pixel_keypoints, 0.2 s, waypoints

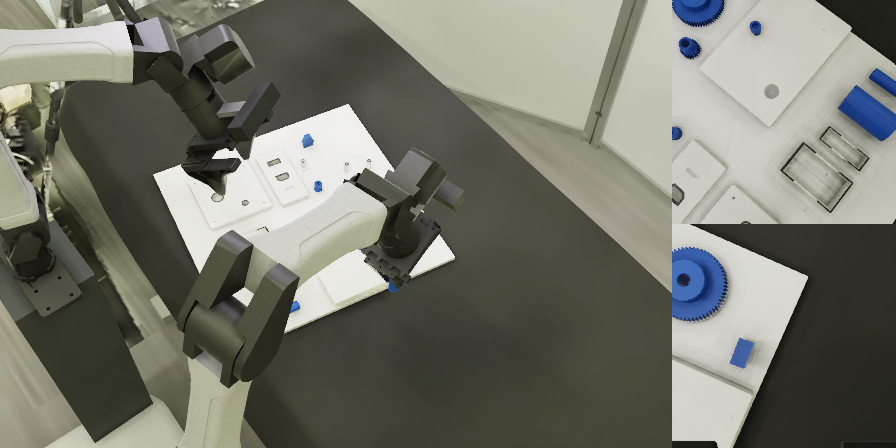R 83 83 1183, 25 31 92, 77 51 -38, 13. L -161 -80 1227, 46 66 59, -41 75 -52, 73. Camera 1098, 0 -58 -81

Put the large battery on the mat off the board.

R548570475563592474573604478 L361346502383469501418409499
